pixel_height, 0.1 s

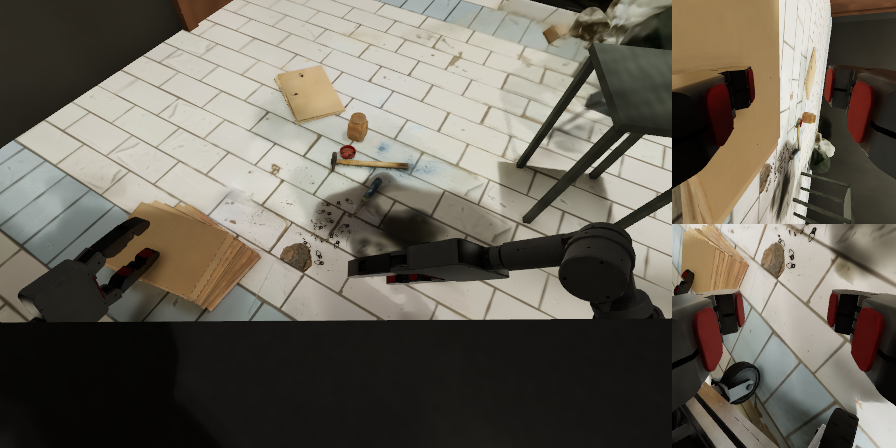R 91 736 292, -61 76 21, 79 61 9, 106. L -535 799 413, 31 36 88, 16 -93 32, 102. Base. Camera 935, 0 86 51, 100 0 0

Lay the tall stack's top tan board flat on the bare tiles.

R373274198500500500500 L147242131498500501504 B500500500
